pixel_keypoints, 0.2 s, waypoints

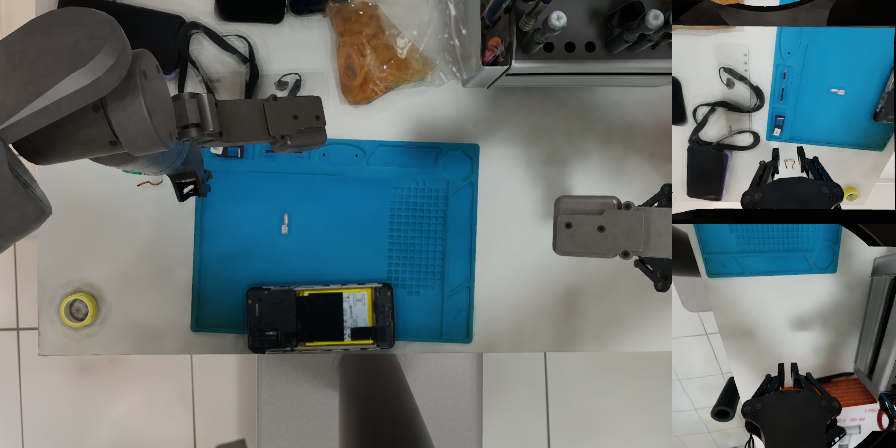R 279 11 508, -4 -1 100, 4 -100 -1, 10. L -141 -67 566, 0 0 100, 17 99 0, 26. Camera 618, -1 1 -100

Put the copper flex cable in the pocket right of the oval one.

R879527500796545500798490500 L298391507347448506335378505
